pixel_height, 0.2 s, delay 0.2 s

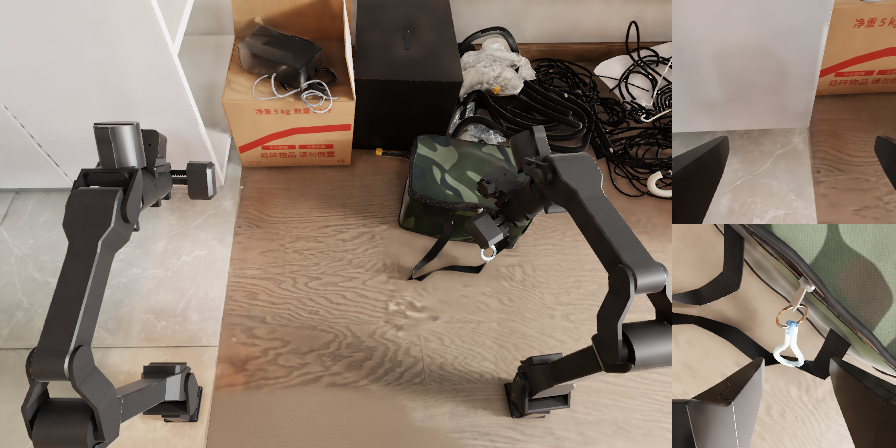R 333 713 444, -5 97 24, 85 -8 53, 39. L -295 587 477, 0 63 78, 100 2 -1, 86. Camera 881, 0 85 53, 100 0 0

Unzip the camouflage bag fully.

R488229128500499499501 L174171294500500500501
